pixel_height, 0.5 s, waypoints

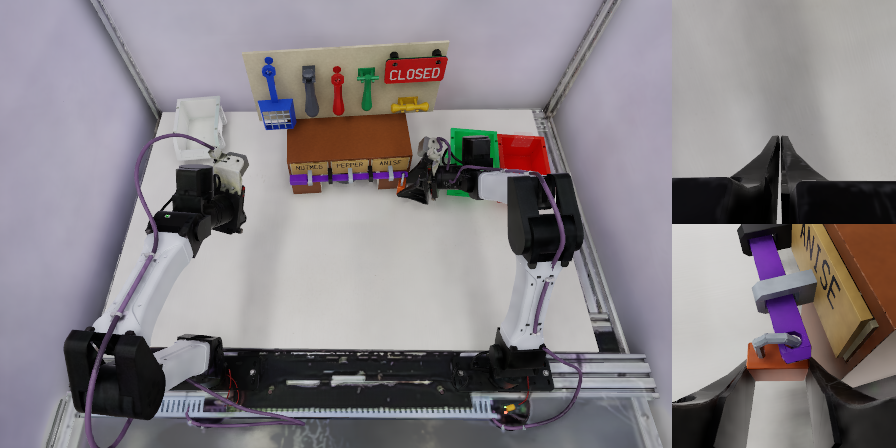R 142 893 604, -94 27 21, 22 0 98, 38. L -229 807 473, 27 71 65, 95 -6 -32, 0. Camera 957, -2 87 49, 100 3 0

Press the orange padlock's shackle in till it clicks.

R403186064500500500485 L219201199509497503500
